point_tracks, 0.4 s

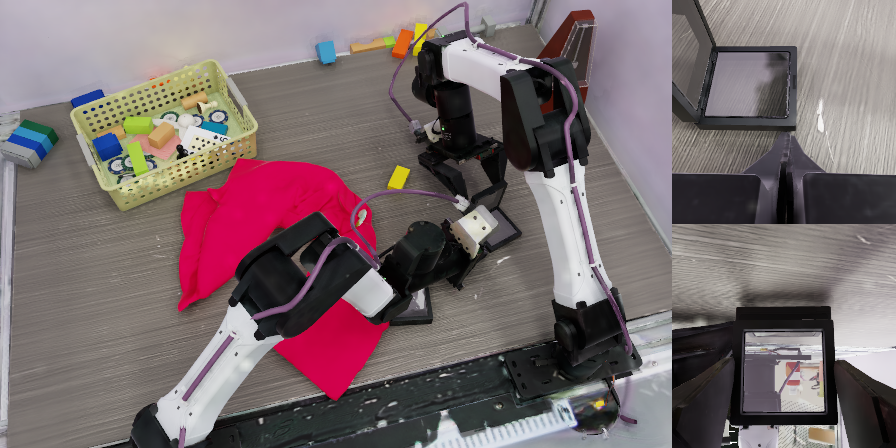R 248 -53 1087, 24 83 50, 86 -42 29, 68. L 248 47 1066, 83 -30 46, 52 72 -46, 0. Camera 943, 0 -53 -84
0: (470.4, 130.2, 1.027)
1: (459.1, 203.7, 1.074)
2: (499.7, 183.1, 1.100)
10: (428.0, 275.8, 1.011)
11: (486.0, 255.9, 1.061)
12: (478.6, 247.2, 1.071)

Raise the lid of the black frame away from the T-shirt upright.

0: (471.4, 129.1, 1.028)
1: (464.7, 201.2, 1.078)
2: (499.8, 181.4, 1.100)
10: (421.5, 274.5, 1.002)
11: (479.0, 254.5, 1.056)
12: (471.5, 245.8, 1.065)
